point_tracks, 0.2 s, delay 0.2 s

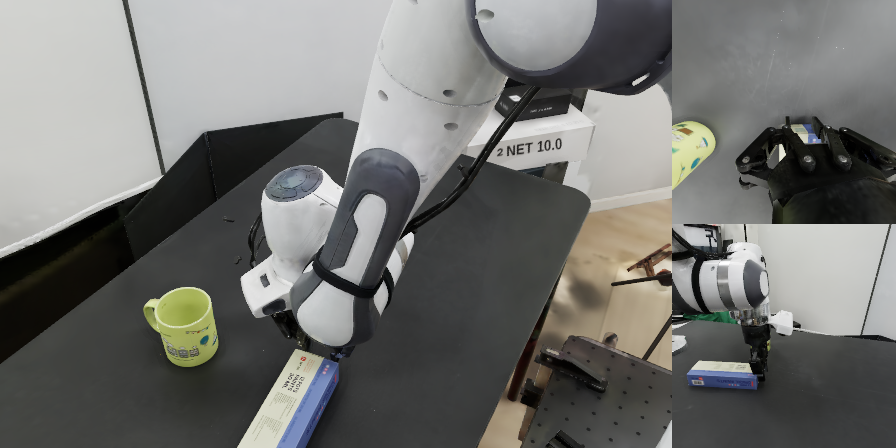R -22 199 895, 8 71 70, 92 22 -32, 42. Camera 751, 0 -78 -63
0: (313.6, 305.3, 0.811)
1: (303.5, 347.4, 0.905)
2: (340.5, 359.0, 0.885)

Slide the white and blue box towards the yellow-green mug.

0: (309.9, 324.6, 0.772)
1: (297.8, 364.9, 0.867)
2: (335.2, 380.3, 0.846)
